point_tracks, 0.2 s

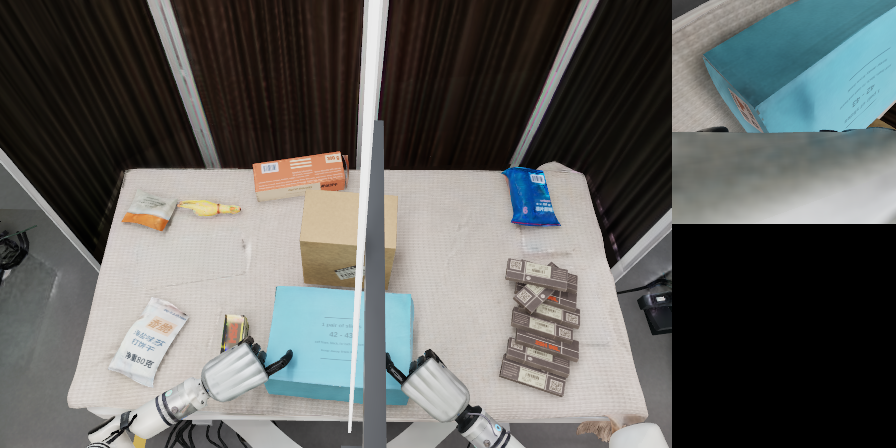R 136 272 1087, -44 -3 90, -75 -53 -39, 91, tips -23 70 139, -33 146 144, -31 76 88, -43 78 70, -59 76 60. L -127 261 1104, 52 3 85, 78 -42 -46, 84, tips 2 74 138, 15 143 150, 19 75 87, 34 77 76, 49 78 63. Camera 1200, -1 -49 -87
0: (446.8, 385.4, 0.980)
1: (428.0, 380.2, 1.109)
2: (386.8, 354.7, 1.066)
3: (-0.023, 0.070, 0.139)
4: (-0.033, 0.146, 0.144)
5: (-0.031, 0.076, 0.088)
6: (-0.043, 0.078, 0.070)
7: (-0.059, 0.076, 0.060)
10: (227.1, 372.0, 1.002)
11: (289.9, 351.4, 1.080)
12: (250.6, 368.2, 1.128)
13: (0.002, 0.074, 0.138)
14: (0.015, 0.143, 0.150)
15: (0.019, 0.075, 0.087)
16: (0.034, 0.077, 0.076)
17: (0.049, 0.078, 0.063)

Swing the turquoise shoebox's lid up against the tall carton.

0: (445.2, 386.2, 0.985)
1: (426.7, 380.4, 1.114)
2: (385.4, 356.2, 1.071)
10: (227.2, 372.1, 1.002)
11: (291.1, 351.1, 1.079)
12: (249.6, 368.9, 1.130)
13: (0.002, 0.075, 0.137)
